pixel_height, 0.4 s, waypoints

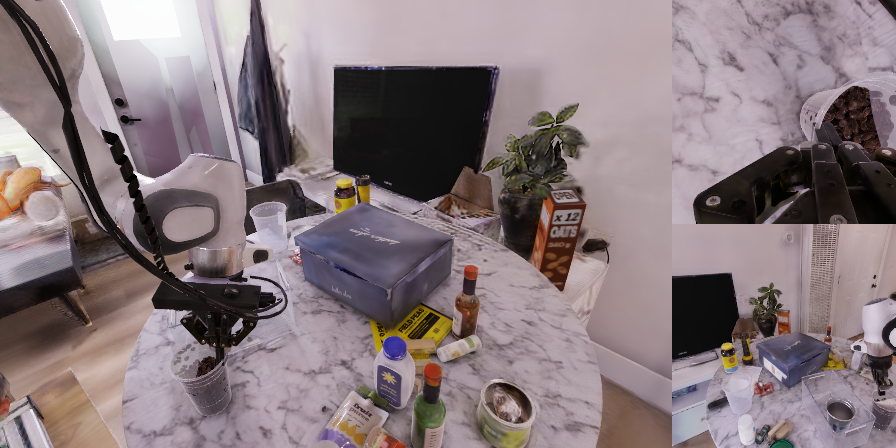R -237 466 408, -13 97 -22, -99 -14 1, 3. Camera 584, -4 47 88, 100 8 0

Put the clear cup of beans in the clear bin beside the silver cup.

R207291252501532500497
